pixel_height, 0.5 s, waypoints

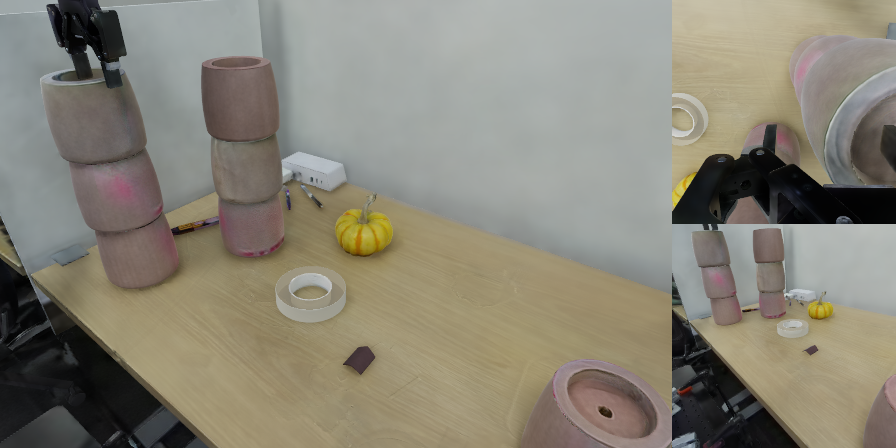R -362 163 682, -2 100 1, -82 -2 58, 76. Camera 556, 0 52 85, 100 0 0

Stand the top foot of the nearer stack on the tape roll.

R104083388500502498500
